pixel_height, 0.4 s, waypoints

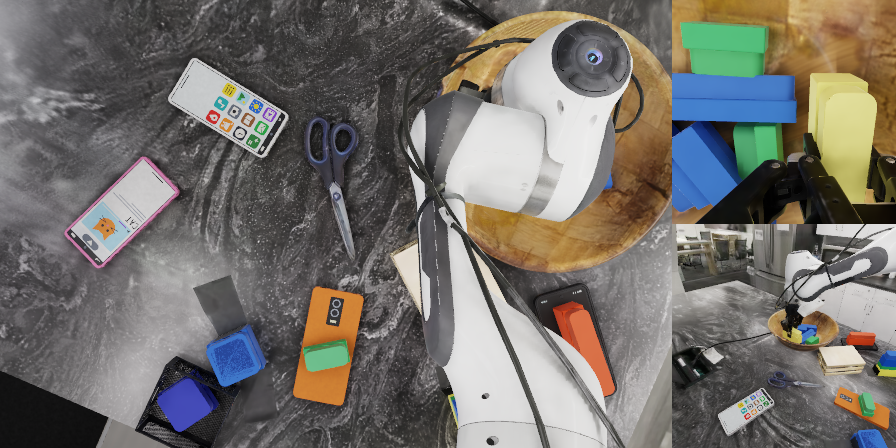R 218 898 133, 0 100 -1, -92 0 39, 32. Camera 972, 0 100 -1, 100 0 0

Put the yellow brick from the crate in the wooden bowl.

R490119050502501500468
